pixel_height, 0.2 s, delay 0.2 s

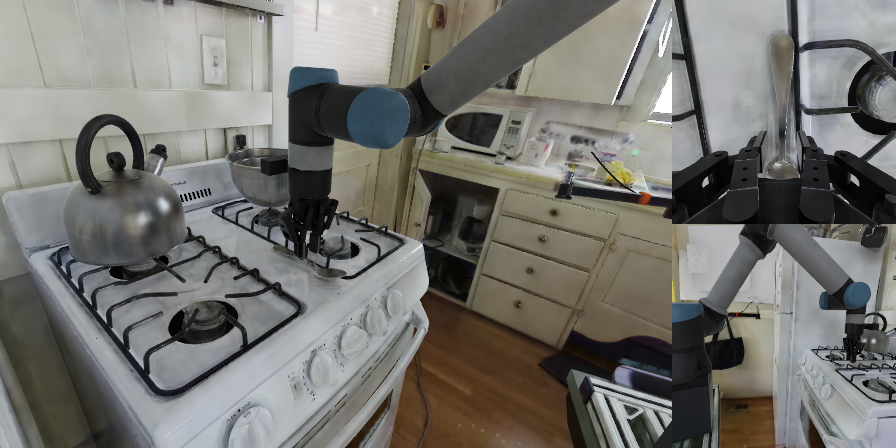R -35 297 546, -1 100 1, 68 0 73, 28. Camera 340, 3 41 91, 100 -6 0

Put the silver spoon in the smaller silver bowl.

R308251032499500499501
